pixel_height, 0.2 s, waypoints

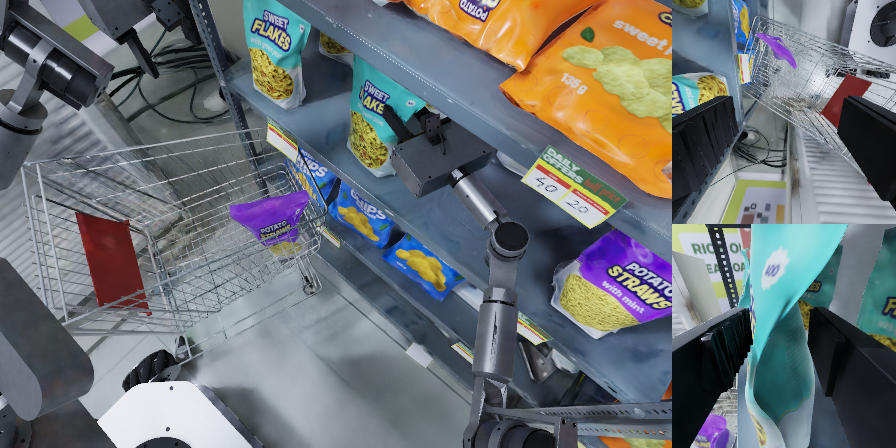R 116 607 493, -47 10 88, 88 4 47, 41. L -240 459 482, 0 100 0, -64 0 -77, 71. Camera 809, 0 91 41, 100 0 0

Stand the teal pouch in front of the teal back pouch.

R401111198500500500459 L171050350500500500501
